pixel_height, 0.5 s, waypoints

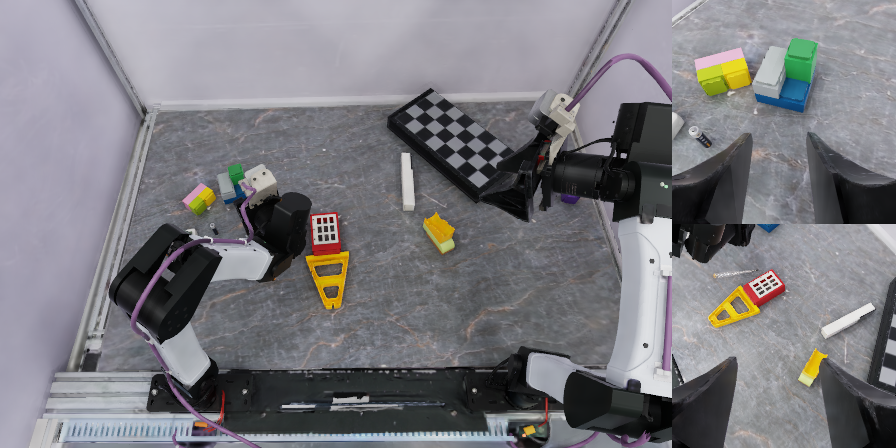R 221 586 408, -81 35 47, 50 2 86, 62. L -212 854 542, -57 19 80, 82 4 58, 39. Camera 955, -3 87 49, 100 3 0

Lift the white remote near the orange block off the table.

R495179369500500500500 L345182110471542491501
